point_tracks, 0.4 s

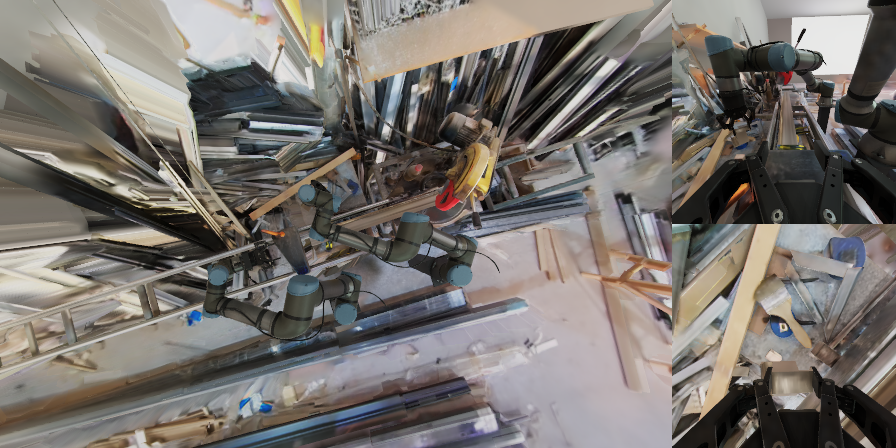R -131 -121 1397, 1 4 100, 82 57 -3, 58. L -291 133 1253, 92 -29 27, 31 95 -4, 71. Camera 1525, 0 -4 -100
0: (309.9, 199.3, 1.277)
1: (306.7, 198.4, 1.398)
2: (318.1, 206.2, 1.395)
10: (253.6, 258.5, 1.220)
11: (280.5, 259.4, 1.251)
12: (275.0, 242.0, 1.255)

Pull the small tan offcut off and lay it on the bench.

0: (309.0, 202.8, 1.295)
1: (308.3, 205.2, 1.415)
2: (314.8, 205.5, 1.414)
10: (253.6, 258.5, 1.220)
11: (280.5, 259.4, 1.251)
12: (275.0, 241.9, 1.255)
